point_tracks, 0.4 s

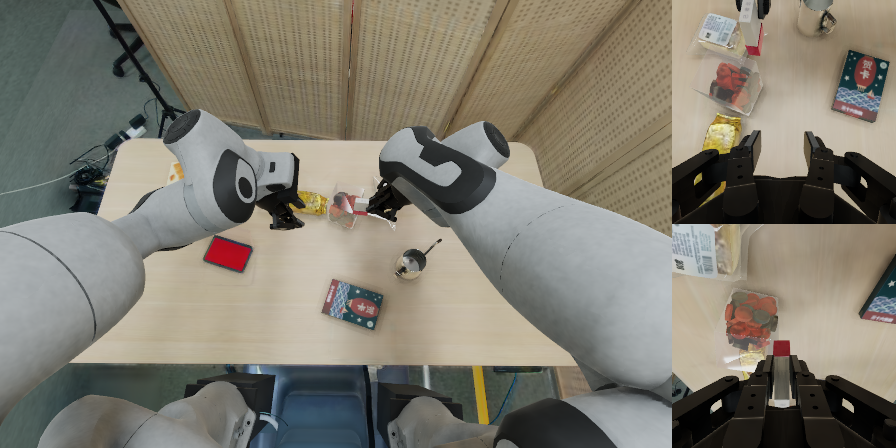R 92 -46 770, -50 27 82, -13 91 -38, 14. L -88 -24 728, 41 36 84, -2 92 -38, 39. Camera 887, 1 -38 -93
0: (407.4, 186.9, 0.672)
1: (374.2, 198.8, 0.777)
2: (373.0, 211.2, 0.764)
10: (267.1, 190.2, 0.627)
11: (297.2, 225.3, 0.716)
12: (298.8, 201.8, 0.739)

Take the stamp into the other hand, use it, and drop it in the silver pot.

0: (379.9, 194.2, 0.667)
1: (349.8, 209.0, 0.768)
2: (349.2, 216.5, 0.760)
10: (267.2, 190.2, 0.627)
11: (297.1, 225.4, 0.716)
12: (298.8, 201.8, 0.739)
